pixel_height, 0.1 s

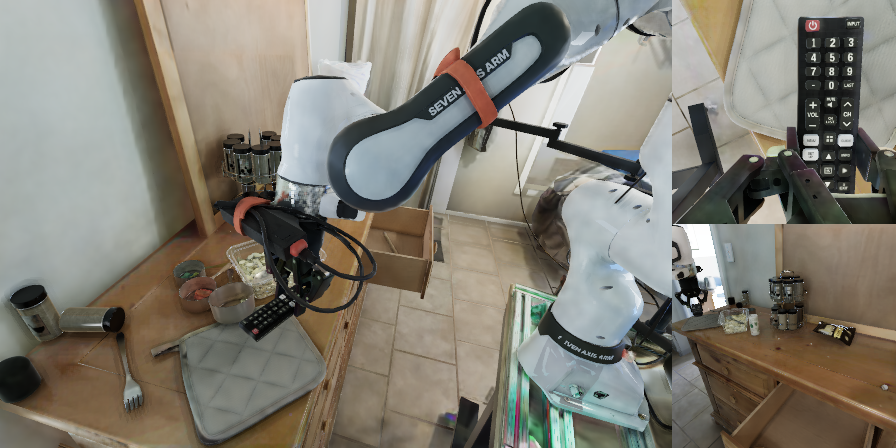R -57 402 390, -13 98 -16, -75 1 66, 43. Camera 505, 3 53 85, 100 -5 0

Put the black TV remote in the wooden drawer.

R318287114501497501460
